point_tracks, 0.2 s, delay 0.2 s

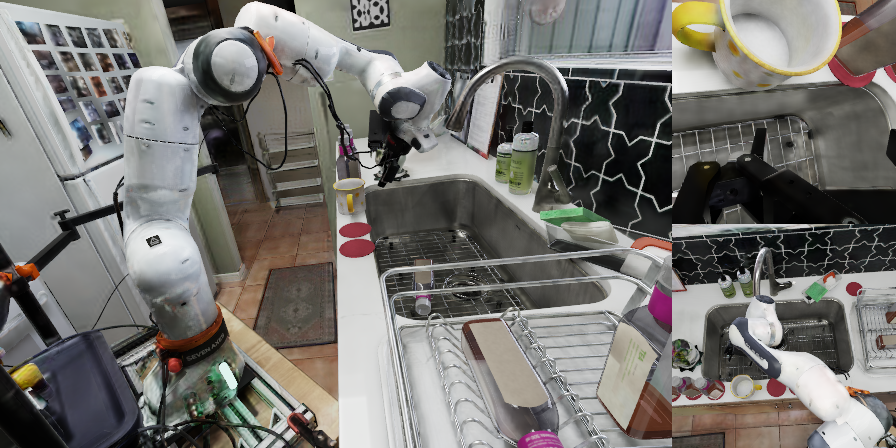R 136 -147 1004, -29 59 76, 11 -76 64, 87. Camera 675, -13 -89 -44
0: (397.8, 145.6, 0.914)
1: (380.3, 188.1, 0.970)
2: (381.2, 164.4, 1.039)

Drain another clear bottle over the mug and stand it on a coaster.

0: (411.6, 179.1, 0.878)
1: (417.2, 225.3, 0.917)
2: (388.8, 207.2, 0.980)
